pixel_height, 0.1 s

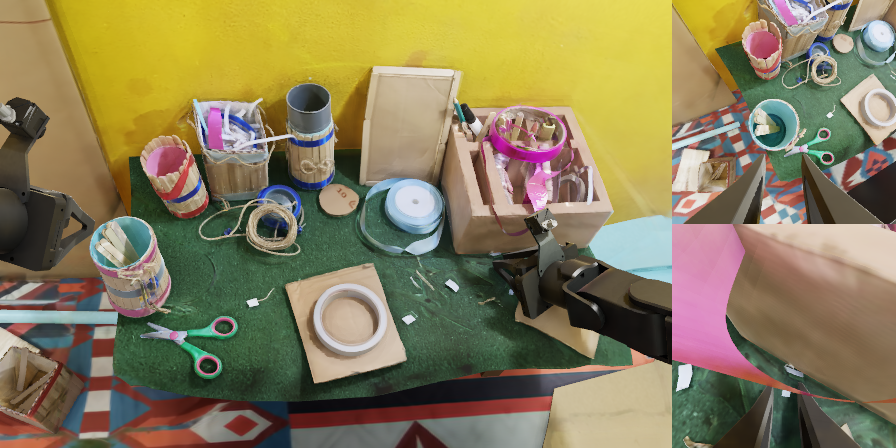R 288 724 405, -44 64 63, 82 0 57, 18. L -237 509 317, 30 81 50, 93 -14 -34, 28. Camera 738, 5 84 54, 100 -6 0

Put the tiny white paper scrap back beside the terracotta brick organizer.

R505264014500500500501 L072223229500500500501
